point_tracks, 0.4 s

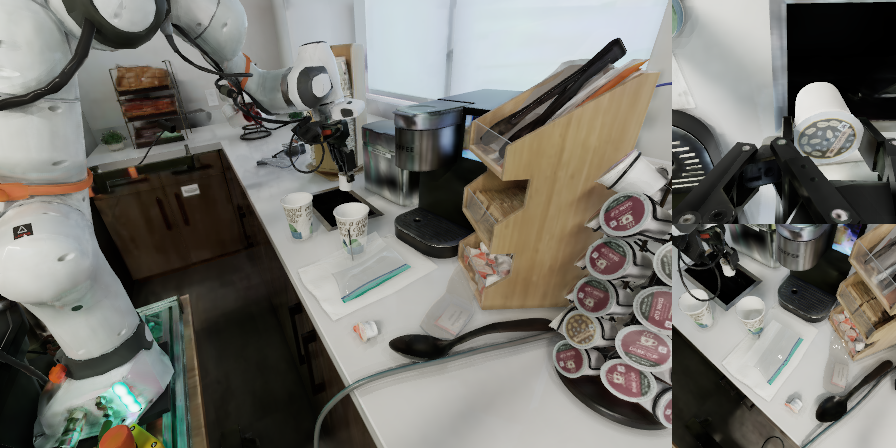R 31 -137 942, 25 81 52, -37 -42 83, 50. Camera 477, -9 -87 -49
0: (336.3, 136.2, 0.879)
1: (351.9, 179.8, 0.913)
2: (342.2, 172.5, 0.971)

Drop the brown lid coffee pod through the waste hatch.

0: (336.5, 139.4, 0.913)
1: (349.1, 180.7, 0.955)
2: (342.3, 175.6, 0.996)
